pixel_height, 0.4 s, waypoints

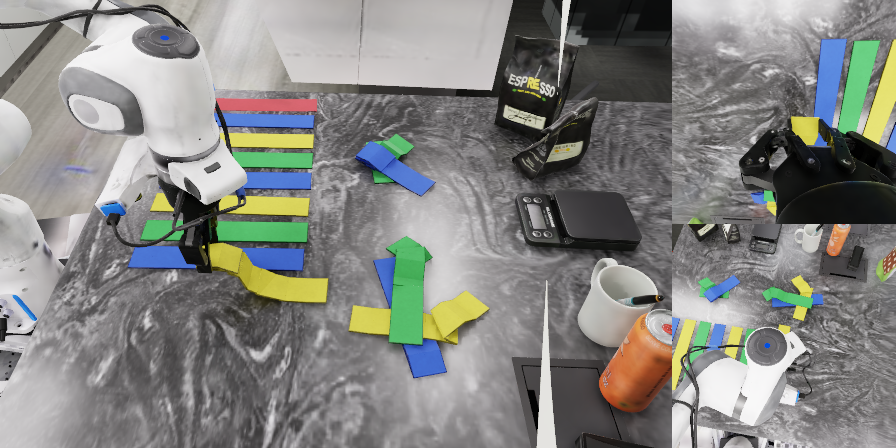R -188 631 581, -1 100 1, 3 -1 100, 50. Camera 711, 1 70 72, 100 -1 0

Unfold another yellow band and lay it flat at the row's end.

R181278027499499499460
